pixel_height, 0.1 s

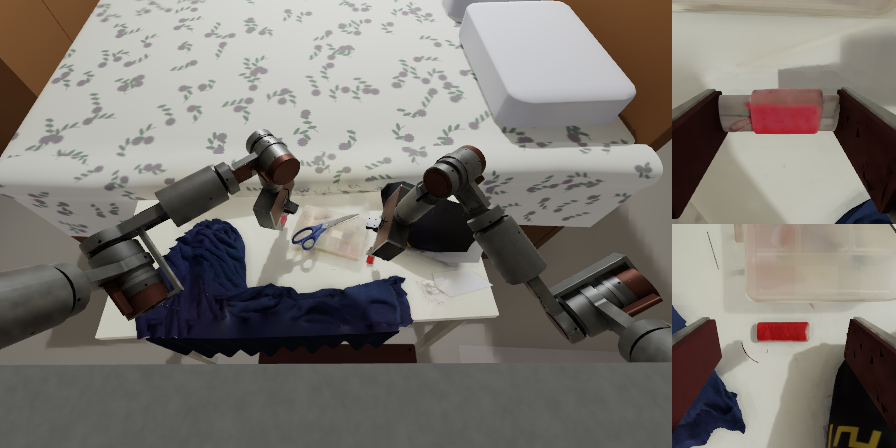R 97 732 381, -29 95 10, 29 -1 96, 63. L -158 780 479, -1 100 1, -26 0 -96, 50. Base. Head 0 60. Camera 827, 0 86 51, 100 0 0

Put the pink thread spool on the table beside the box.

R375241095500500500499 L282220041499500500459 B500500500 E500500
